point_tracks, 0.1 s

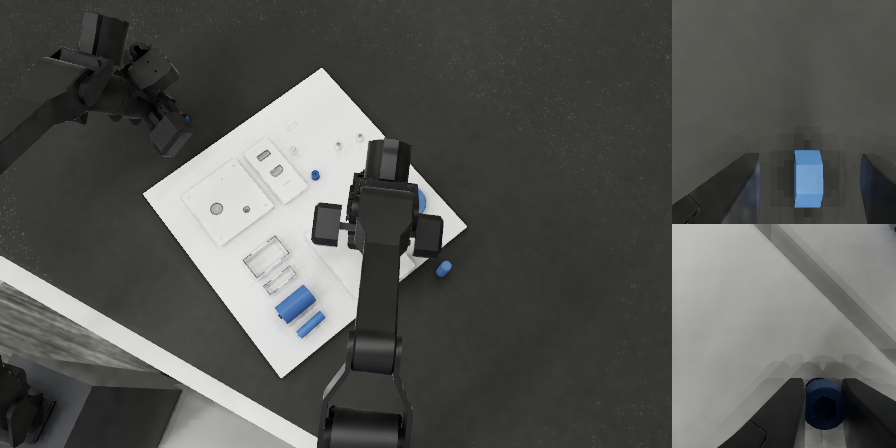R 61 20 892, 2 13 99, 99 11 -3, 9. L -269 -191 944, 39 -4 92, 63 74 -23, 30. Camera 897, -1 -29 -96
0: (378.8, 227.2, 0.774)
1: (365.5, 235.5, 0.893)
2: (383.7, 237.6, 0.892)
10: (121.4, 97.6, 0.833)
11: (182.9, 119.7, 0.938)
12: (166.1, 99.0, 0.949)

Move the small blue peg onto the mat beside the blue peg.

0: (378.9, 224.3, 0.761)
1: (367.8, 233.4, 0.880)
2: (382.3, 235.0, 0.879)
10: (121.5, 97.7, 0.833)
11: (182.9, 119.6, 0.938)
12: (166.2, 99.0, 0.949)
